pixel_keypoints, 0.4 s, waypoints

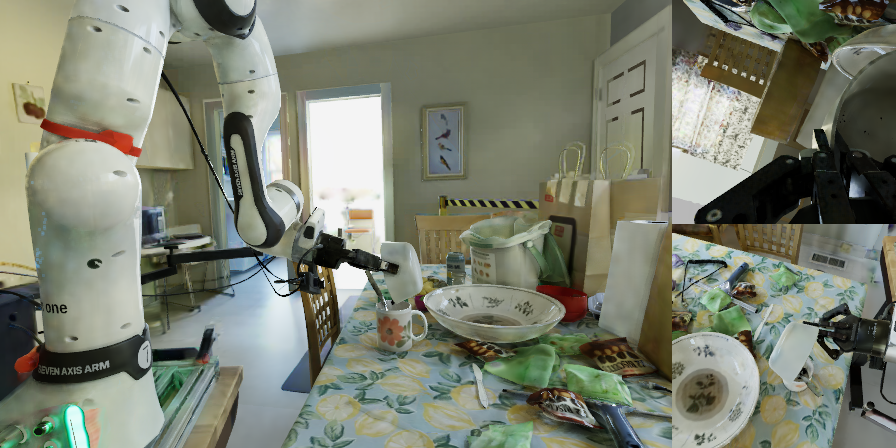R 122 98 791, 95 26 -20, 13 24 96, 7. Camera 380, -4 -99 -10

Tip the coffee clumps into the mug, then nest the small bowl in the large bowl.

R499557514551567517552569508
